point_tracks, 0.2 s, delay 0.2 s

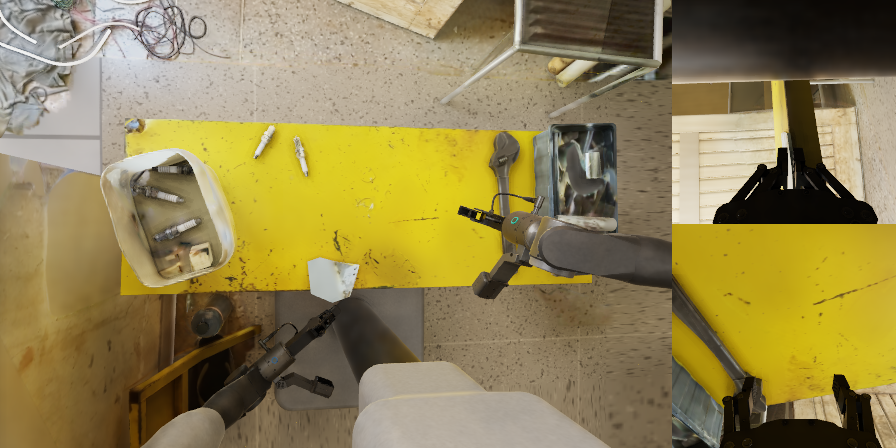R 298 -17 817, -9 -19 98, -96 -25 -13, 72. L 1 198 911, 76 -62 19, -21 4 98, 5. Camera 905, 13 2 -99
0: (510.4, 226.9, 0.699)
1: (500.3, 221.1, 0.823)
2: (459.9, 209.9, 0.811)
10: (295.5, 345.0, 0.888)
11: (335.1, 308.8, 0.923)
12: (337.4, 310.7, 0.898)

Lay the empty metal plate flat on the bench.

0: (510.4, 226.9, 0.700)
1: (500.4, 221.2, 0.823)
2: (459.7, 209.9, 0.811)
10: (293.8, 335.5, 0.882)
11: (333.9, 299.6, 0.915)
12: (335.7, 300.8, 0.895)
